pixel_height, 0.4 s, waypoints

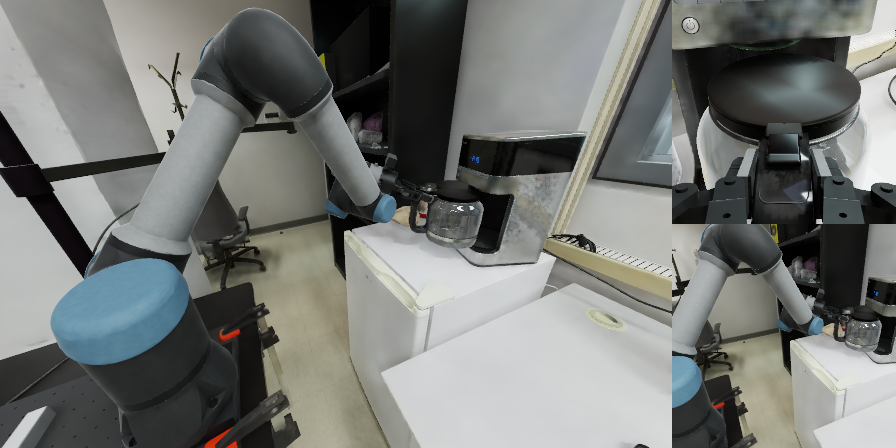R 265 219 641, 91 37 -19, -21 0 -98, 28. Camera 416, -3 42 91, 100 7 0

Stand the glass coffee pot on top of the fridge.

R402201188500500500473
